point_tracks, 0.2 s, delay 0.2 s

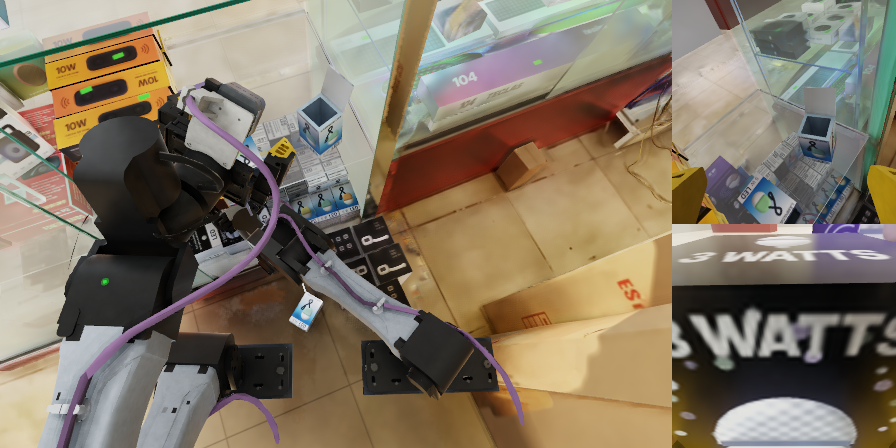R -292 -67 972, -65 -62 44, 75 -61 24, 71. L -112 -121 459, 32 -72 61, 87 48 11, 92. Camera 1116, 1 -35 -94
0: (249.0, 226.9, 0.919)
1: (209.4, 208.7, 0.961)
2: (238.3, 187.7, 0.983)
10: (189.8, 190.5, 0.385)
11: (285.0, 148.3, 0.465)
12: (203.1, 102.0, 0.453)

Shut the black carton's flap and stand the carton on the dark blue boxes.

0: (248.7, 226.9, 0.924)
1: (210.0, 209.2, 0.969)
2: (237.6, 188.8, 0.990)
10: (189.9, 190.5, 0.385)
11: (285.3, 148.6, 0.465)
12: (202.9, 101.9, 0.453)
